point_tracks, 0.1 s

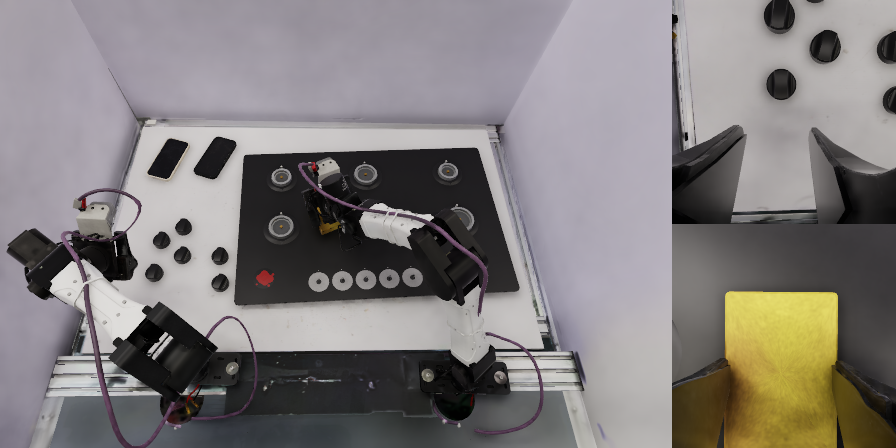R -27 -43 1104, -35 -28 89, 90 -37 24, 69. L -467 80 886, 1 -26 96, 100 2 -1, 46. Camera 992, 2 -50 -87
0: (342.1, 220.0, 0.997)
1: (311.1, 214.0, 1.094)
2: (340.9, 202.1, 1.115)
10: (88.8, 282.7, 0.771)
11: (136.7, 260.9, 0.886)
12: (106.7, 260.3, 0.887)

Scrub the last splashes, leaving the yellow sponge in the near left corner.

0: (345.4, 236.9, 0.983)
1: (321.8, 231.7, 1.089)
2: (337.7, 224.4, 1.100)
10: (88.8, 282.7, 0.771)
11: (136.9, 261.0, 0.886)
12: (106.6, 260.3, 0.887)
